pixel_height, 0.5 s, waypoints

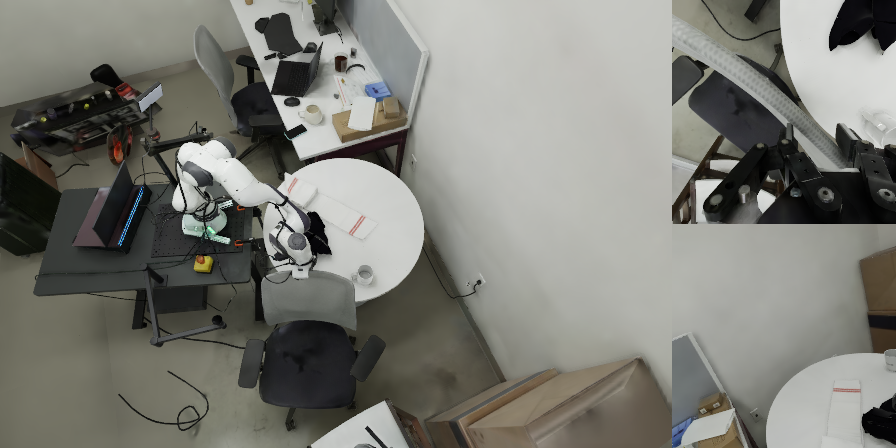R -133 1664 597, 3 100 -1, 72 -2 69, 49. Camera 1971, 0 89 45, 100 0 0

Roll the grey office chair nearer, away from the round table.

R298274305501505504462
